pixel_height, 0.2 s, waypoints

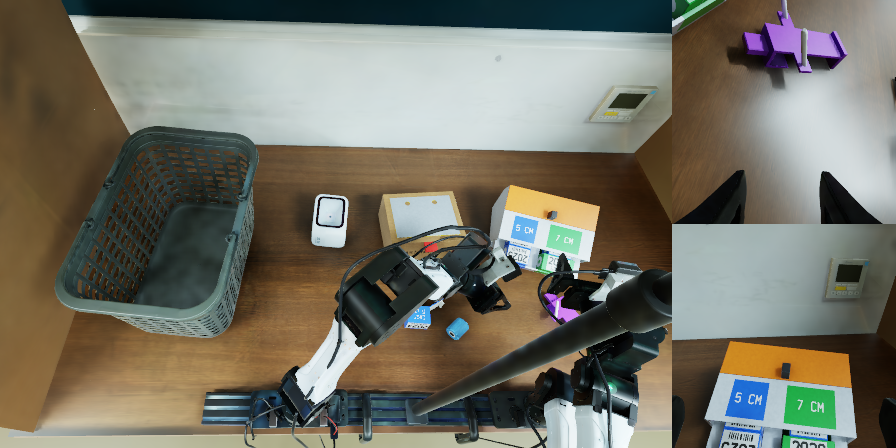R 525 681 351, 21 6 97, 97 -8 -21, 100. L 415 855 348, 84 53 -9, 15 -40 -90, 38. Camera 940, 3 84 54, 100 -4 0

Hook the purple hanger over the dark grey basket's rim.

R592263265500499500500 L504299085500502500499
